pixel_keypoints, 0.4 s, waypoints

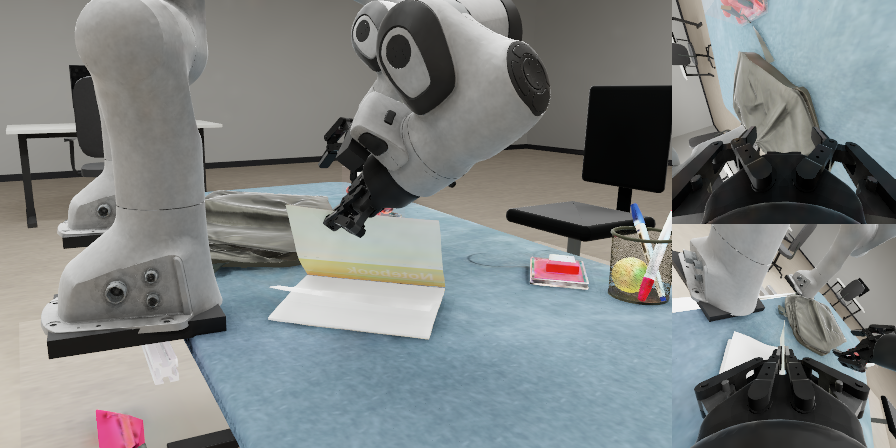R 3 -9 803, -54 39 74, 31 -73 61, 4. L -2 -71 1063, -48 61 63, 41 79 -45, 85. Camera 298, 0 -98 -22

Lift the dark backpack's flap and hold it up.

R555429499497497501502481497 L532418457505522464472447445
